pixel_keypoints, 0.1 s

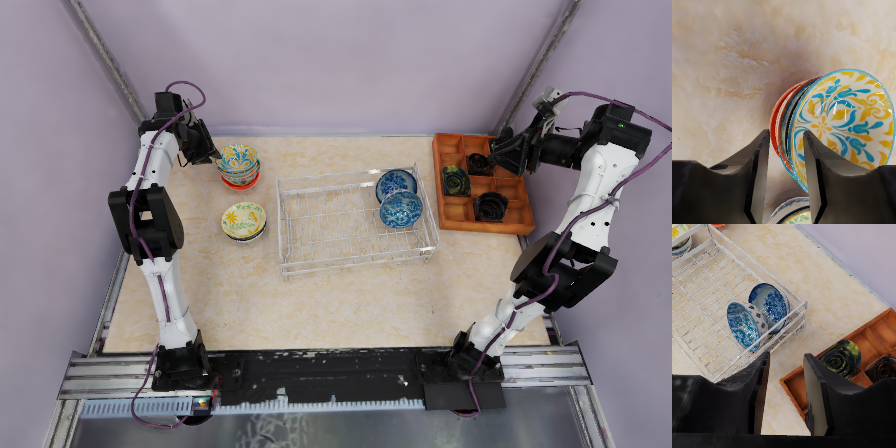R 346 -155 780, -76 -34 55, 61 -67 43, 30. L -352 -194 1036, 12 -11 99, 91 -38 -15, 25. Camera 924, 2 -51 -86

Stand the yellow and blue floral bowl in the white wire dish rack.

R720413500654404498665382502 L357394500381397502375401498
